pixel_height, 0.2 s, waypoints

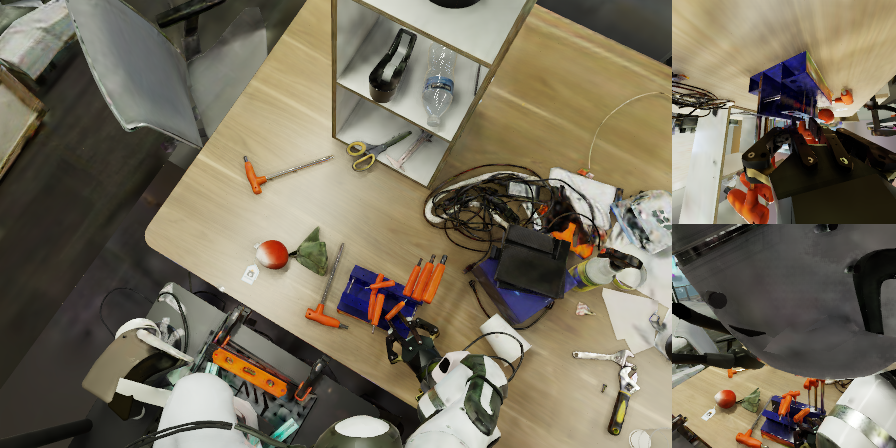R 151 1248 91, -44 50 75, -86 1 -51, 23. Camera 1345, 1 97 26, 100 -1 0

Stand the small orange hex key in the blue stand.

R398324100486499493501
